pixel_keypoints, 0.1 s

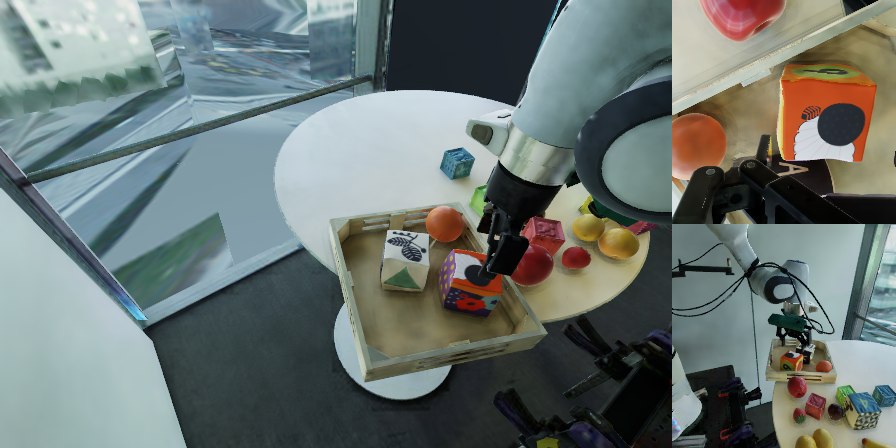R 229 46 500, -1 69 73, -26 70 -67, 87. Camera 518, 0 -69 -72

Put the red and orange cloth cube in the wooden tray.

R674481535645524529644604529
